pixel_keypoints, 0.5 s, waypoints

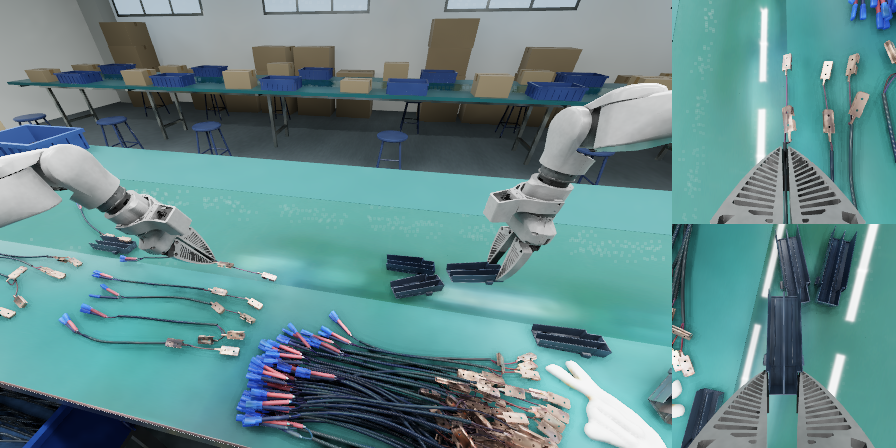R 391 108 657, -8 80 60, -2 -60 80, 38. L -330 91 700, 36 55 76, -20 84 -51, 4. Base. Camera 564, -1 -81 -59

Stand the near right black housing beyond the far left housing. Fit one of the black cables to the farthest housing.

R626471637612534633609516616 L387503547415544543417535537 B500500500
